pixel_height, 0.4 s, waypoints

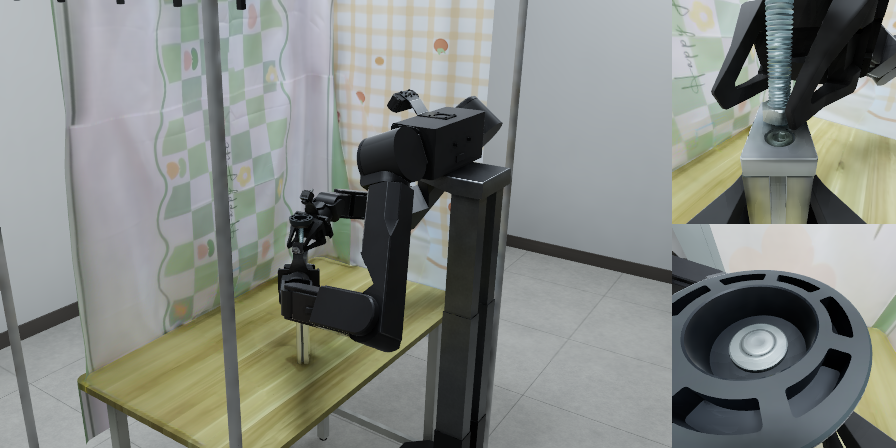R -98 655 1636, -47 39 -79, -86 0 51, 43. L -88 713 1629, 3 0 100, 100 0 -3, 30. Camera 979, 0 34 94, 100 0 0

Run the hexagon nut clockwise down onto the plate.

R295247316500457497501 L302267266500500500470
